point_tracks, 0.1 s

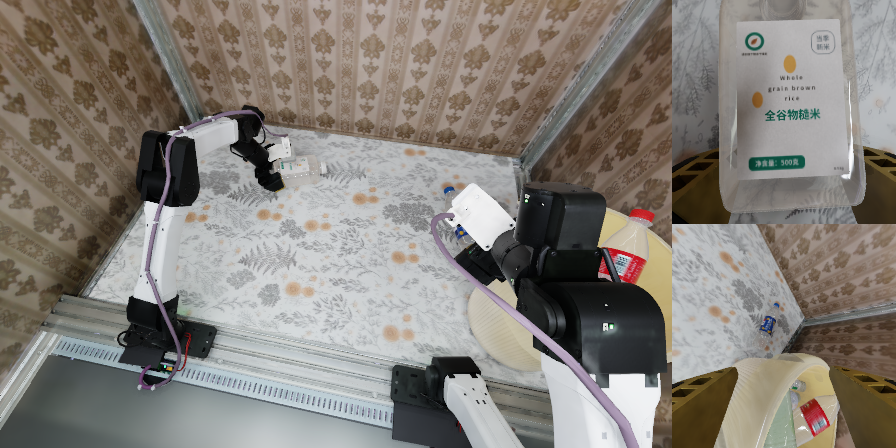R 256 7 487, 24 -30 92, 59 -71 -38, 93. L -172 -151 966, 48 41 77, 18 82 -55, 84. Camera 751, 0 -54 -84
0: (523.0, 258.9, 0.376)
1: (471.1, 252.4, 0.508)
2: (528.2, 201.9, 0.465)
10: (254.8, 153.3, 0.873)
11: (282.4, 188.4, 0.938)
12: (279.9, 164.0, 0.994)

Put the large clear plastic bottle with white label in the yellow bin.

0: (496.6, 255.8, 0.408)
1: (458.0, 237.6, 0.539)
2: (508.8, 188.4, 0.479)
10: (251.4, 146.5, 0.847)
11: (279.5, 177.8, 0.924)
12: (278.0, 162.7, 0.958)
